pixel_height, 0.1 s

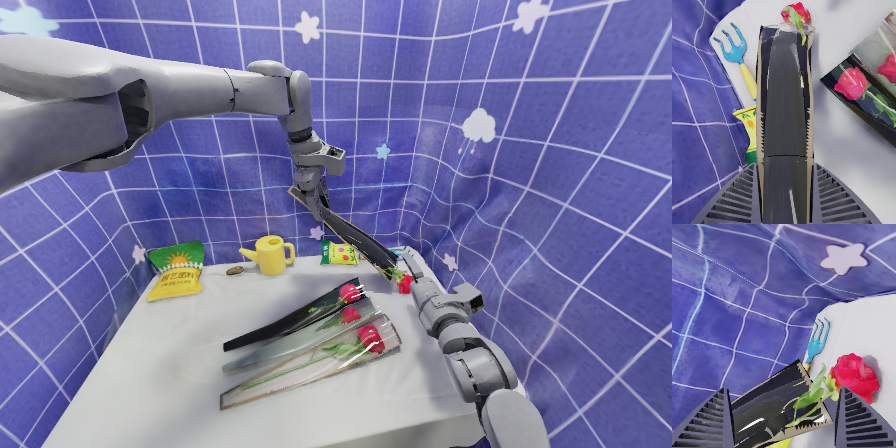R 216 476 542, -4 25 97, 35 91 -22, 96. L -39 338 655, 16 94 28, -32 32 -89, 48. Base. Camera 619, 0 51 86, 100 0 0

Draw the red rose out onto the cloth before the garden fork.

R410271143499501501500 L321214269498499497457 B500500500
